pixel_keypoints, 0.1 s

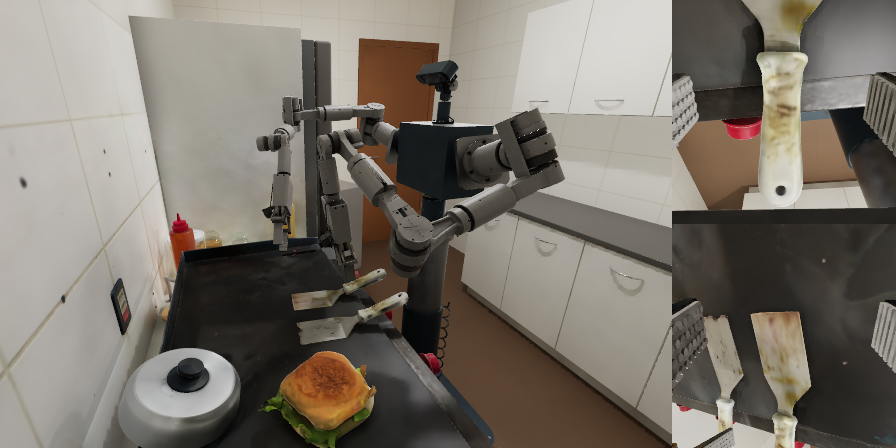R -152 64 895, 0 96 -28, 1 28 96, 78. L 26 122 844, 16 91 38, -24 -33 91, 79. Camera 657, 0 -94 -34

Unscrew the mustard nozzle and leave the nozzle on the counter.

R451472549445529566452533570 L503508500505557504516585496
